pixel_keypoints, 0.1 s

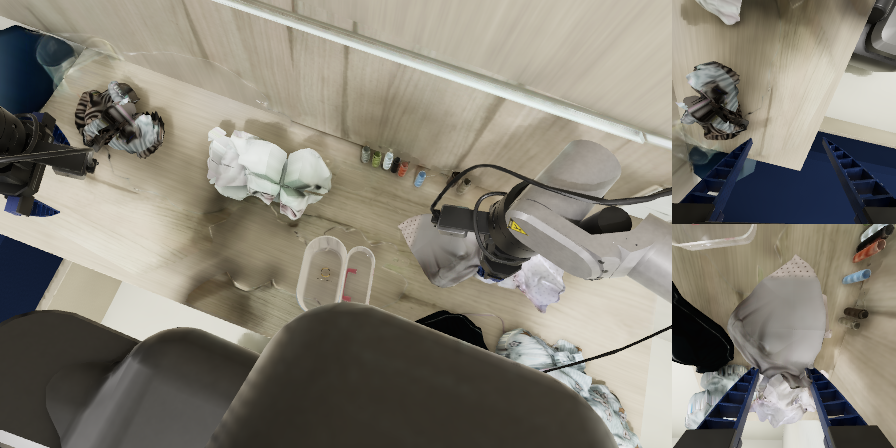R 257 46 784, 0 25 97, 26 -93 24, 62. L -474 -74 784, 0 26 96, -9 96 -26, 101. Camera 906, 0 -26 -97

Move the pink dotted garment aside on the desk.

R655518539631559539636525527 L177392500216488499233385501
